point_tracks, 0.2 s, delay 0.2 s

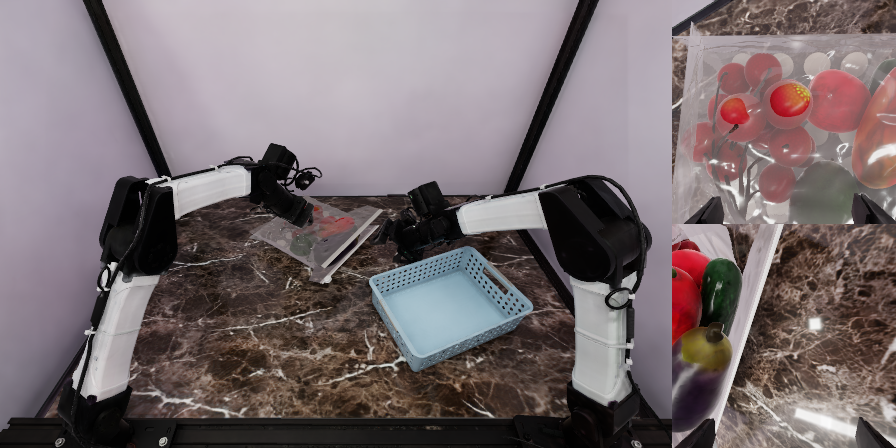R 128 67 845, -56 33 76, 76 56 32, 81. L -103 -21 883, 31 34 89, 82 37 -43, 73. Camera 658, -1 -77 -64
0: (419.6, 235.4, 0.754)
1: (370.9, 239.0, 0.828)
2: (398.3, 259.5, 0.861)
10: (277.6, 198.5, 0.776)
11: (311.7, 222.6, 0.863)
12: (285.6, 210.3, 0.903)

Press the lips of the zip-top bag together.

0: (421.2, 229.8, 0.758)
1: (370.9, 220.6, 0.825)
2: (391.7, 251.0, 0.864)
10: (277.5, 206.3, 0.782)
11: (309.9, 233.4, 0.864)
12: (284.3, 220.9, 0.906)
